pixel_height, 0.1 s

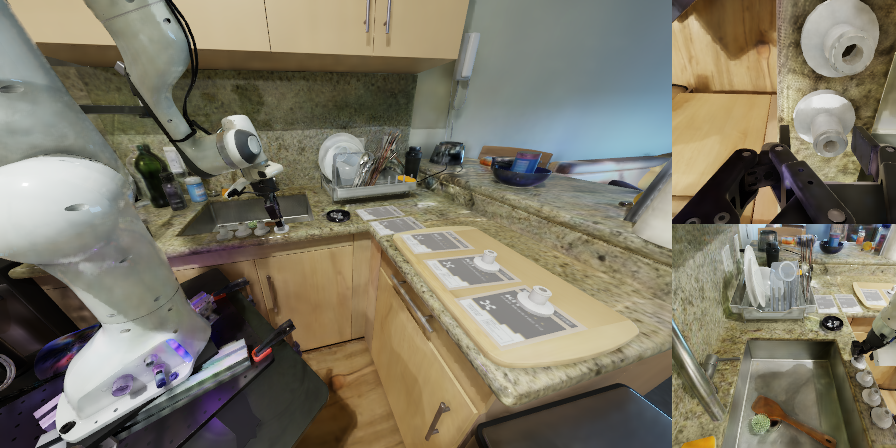R -213 324 656, 22 97 4, -22 2 97, 51. Camera 534, -1 46 89, 100 2 0

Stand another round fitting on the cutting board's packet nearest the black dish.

R280222204501500501501
